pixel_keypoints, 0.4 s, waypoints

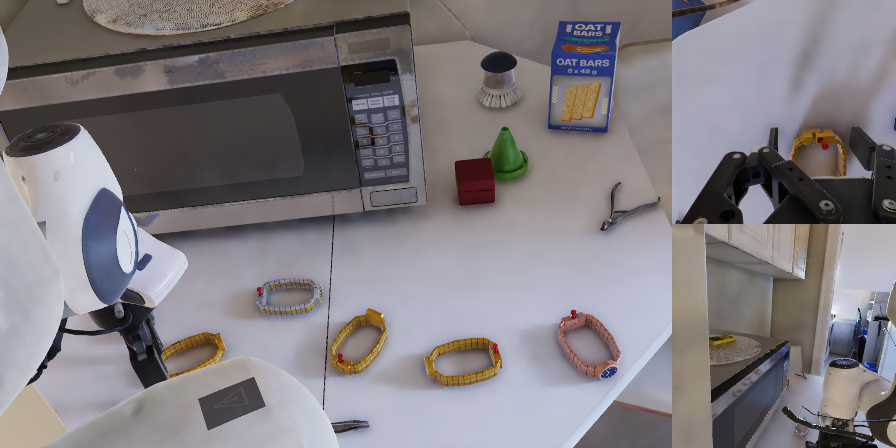R -213 174 874, 15 73 67, -37 -58 72, 68. Camera 691, -15 -73 -66

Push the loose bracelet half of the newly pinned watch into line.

R294617507334755506320676506
